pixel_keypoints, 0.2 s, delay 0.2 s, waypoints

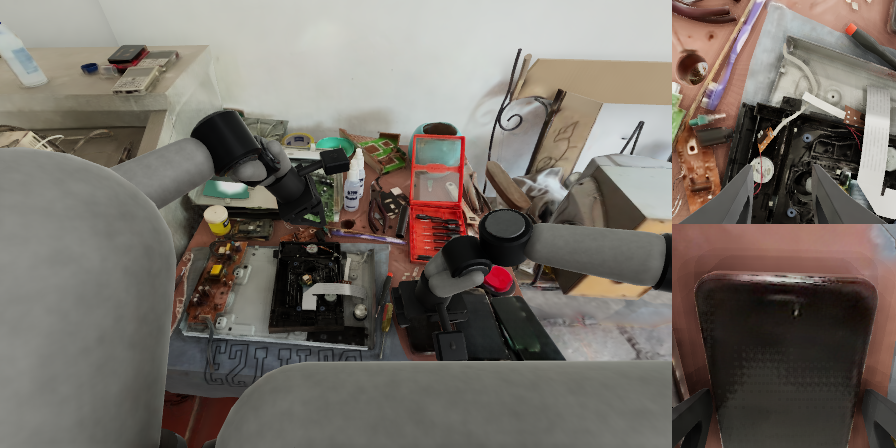R 164 185 580, 0 70 72, -100 6 -6, 75. L -33 -13 578, 47 51 72, 27 70 -66, 30. Base. Camera 556, 1 -69 -72

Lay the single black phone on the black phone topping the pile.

R599592500603641499568645501 L445432502486503500480477500 B500500500
